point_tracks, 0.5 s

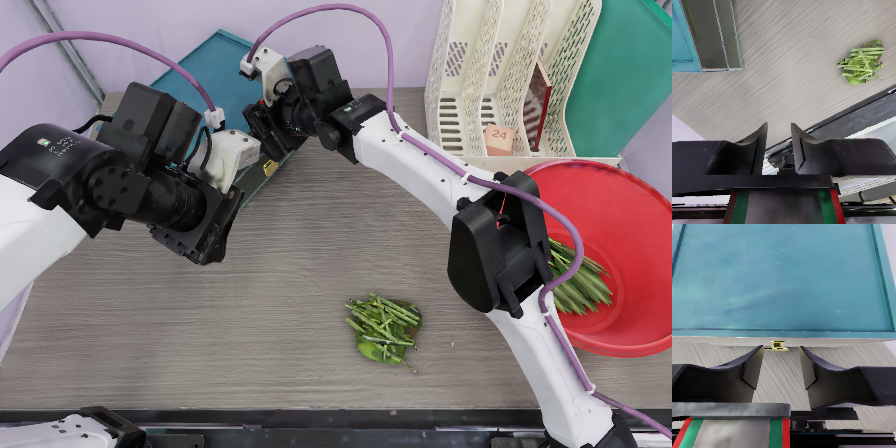R -120 -161 753, -72 -17 67, 55 -73 41, 59. L -170 27 568, 24 16 96, 84 46 -29, 34. Camera 707, -2 -50 -86
0: (315.4, 135.6, 0.672)
1: (255.3, 148.5, 0.736)
2: (282.4, 120.1, 0.769)
10: (151.4, 230.9, 0.453)
11: (225.3, 253.8, 0.560)
12: (195.4, 234.7, 0.576)

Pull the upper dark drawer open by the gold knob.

0: (311.7, 139.7, 0.678)
1: (253.4, 154.4, 0.744)
2: (280.7, 126.2, 0.778)
10: (151.4, 231.0, 0.453)
11: (225.3, 253.8, 0.560)
12: (195.4, 234.8, 0.576)
